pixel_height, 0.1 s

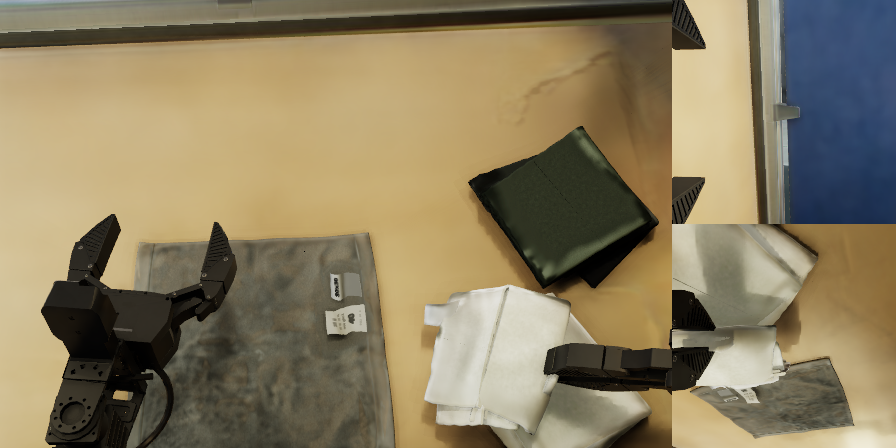R 239 702 157, -68 71 20, -68 -70 20, 15. L -182 658 315, 9 26 96, 100 -2 -9, 108. Camera 790, 0 91 42, 100 0 0

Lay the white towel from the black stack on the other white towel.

R585376078499501494485
